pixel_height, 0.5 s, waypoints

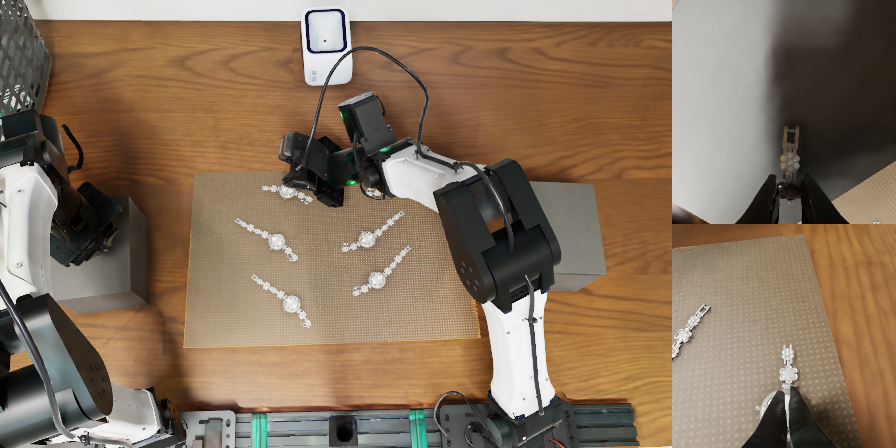R -49 866 406, -81 58 4, 6 1 100, 2. L -316 779 262, 1 100 -1, 60 0 80, 11. Camera 903, 3 93 36, 100 -3 0

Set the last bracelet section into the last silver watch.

R292186030500500500499 L108222154500501500495
